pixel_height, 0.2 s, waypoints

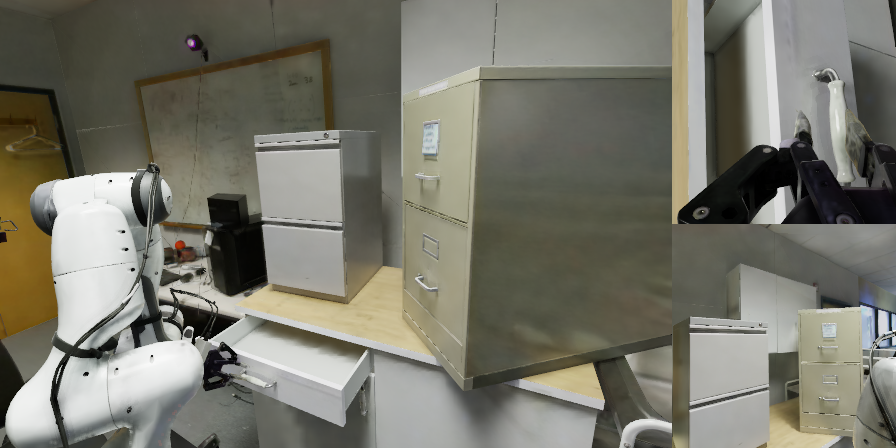R -308 666 869, 74 55 38, -36 81 -47, 36. Camera 633, -1 24 97, 100 5 0

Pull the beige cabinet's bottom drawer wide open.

R266357014502510498499
